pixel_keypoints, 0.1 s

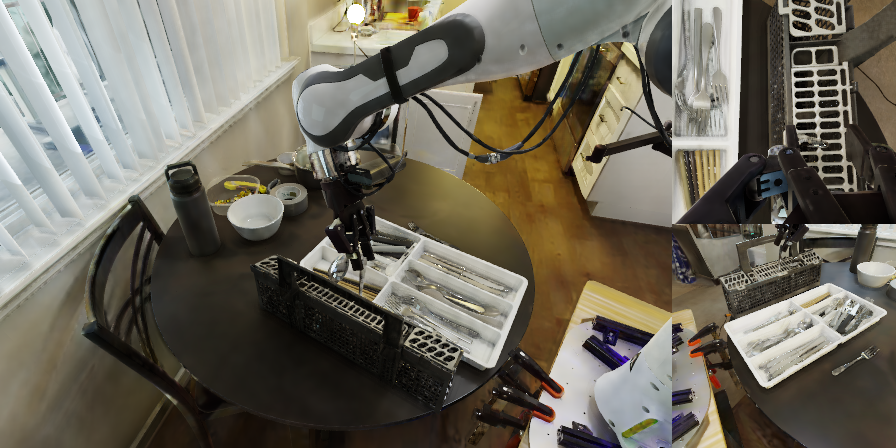R 51 68 695, 27 94 21, -55 33 -77, 39. Camera 731, -1 -77 -64

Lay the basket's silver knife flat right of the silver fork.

R510470504534548506521567514
